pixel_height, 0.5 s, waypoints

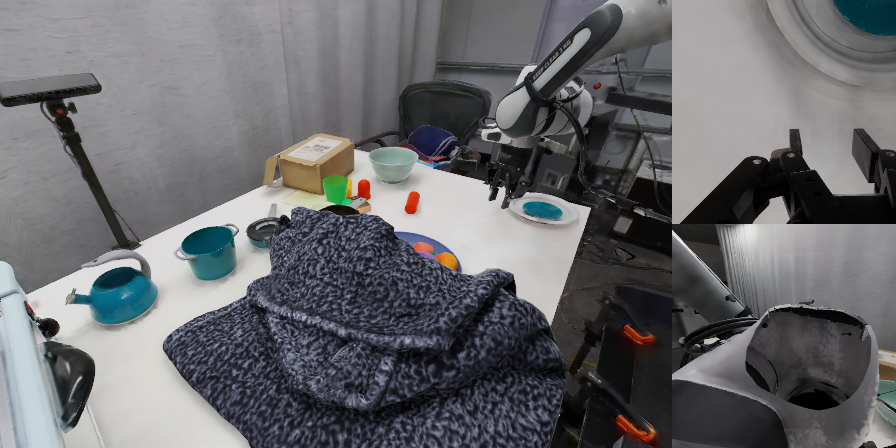R 436 452 802, -3 100 4, 38 5 -93, 42. Camera 500, -2 54 84, 100 4 0

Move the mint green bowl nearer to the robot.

R444159130523495510499
